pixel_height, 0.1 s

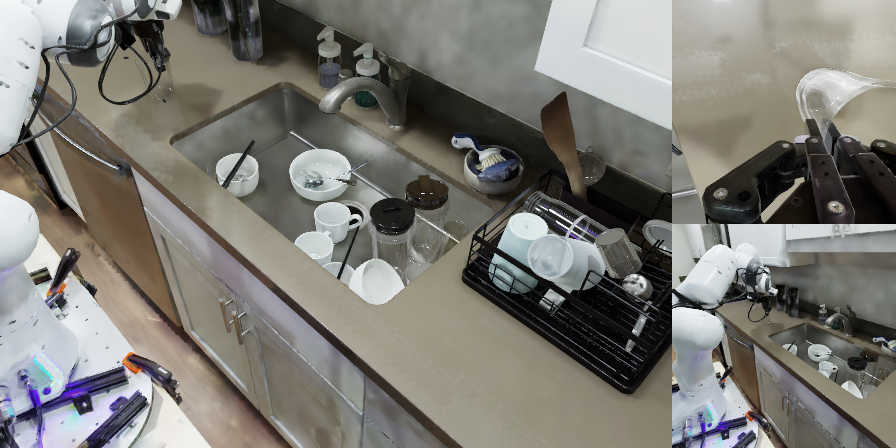R -461 785 1337, -4 98 19, -62 -18 76, 8. Camera 887, -1 72 70, 100 1 0

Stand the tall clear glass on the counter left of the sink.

R159066099501501500492
